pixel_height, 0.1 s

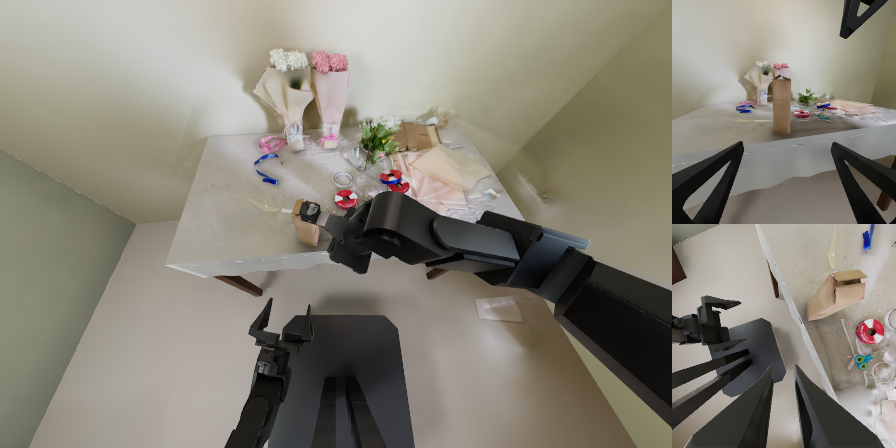R 1 366 151, -41 90 14, 32 0 95, 23. L -119 526 61, 16 -14 98, 99 1 -16, 99. Base. Camera 630, 0 86 50, 100 0 0

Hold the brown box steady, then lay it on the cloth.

R336250264500500500501 L289306104 B510501498
